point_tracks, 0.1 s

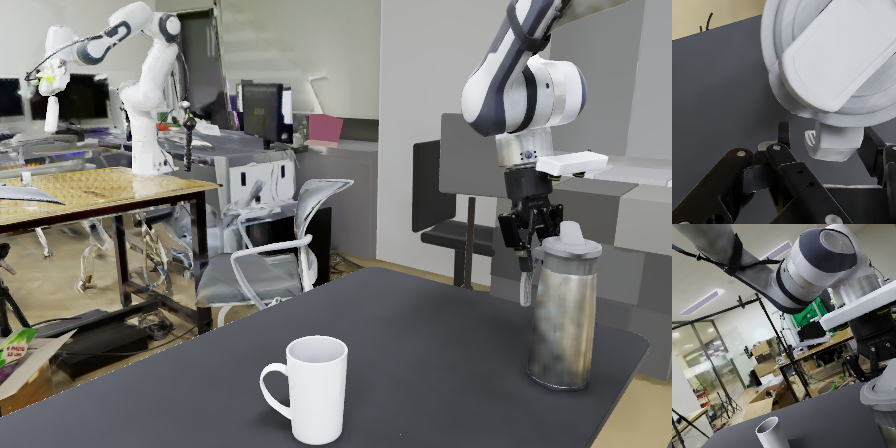R 341 67 935, 14 99 5, -83 15 -53, 49. Camera 483, 0 -97 -25
0: (528.7, 193.1, 0.928)
1: (550.2, 259.7, 0.953)
2: (524.2, 267.2, 0.916)

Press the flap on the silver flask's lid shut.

0: (527.5, 177.8, 0.925)
1: (549.4, 245.3, 0.948)
2: (523.3, 252.0, 0.911)
